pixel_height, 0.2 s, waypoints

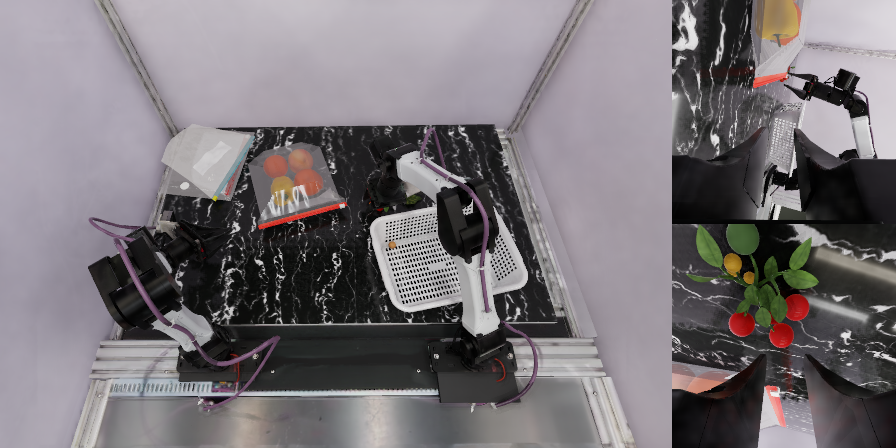R 89 903 603, -9 98 18, 26 20 -95, 35. L -306 845 471, 62 24 75, 14 -97 19, 26. Camera 948, -1 86 51, 100 1 0

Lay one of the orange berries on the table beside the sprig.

R376196115512475492501
